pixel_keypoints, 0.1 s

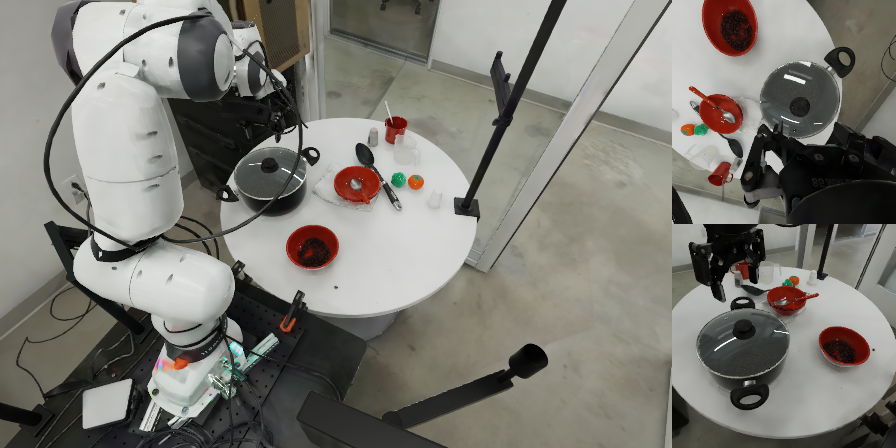R -222 -261 1110, 0 60 80, -97 -18 13, 88. Camera 979, 0 -60 -80

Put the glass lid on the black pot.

R422324502447378501411369502
